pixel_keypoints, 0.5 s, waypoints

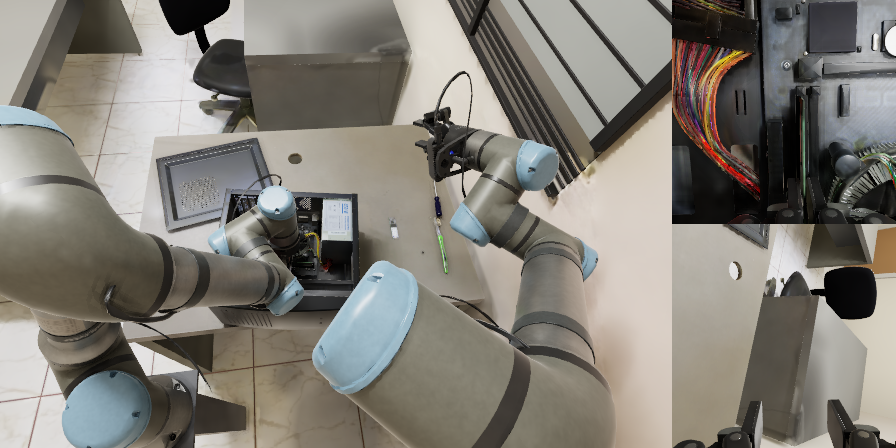R 196 -212 818, -44 -40 80, -21 -83 -52, 46. L -136 110 989, -6 50 87, 1 -87 50, 8. Camera 980, 6 -49 -87

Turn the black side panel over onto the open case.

R614347521578367518575324529 L444483343449511364448531357
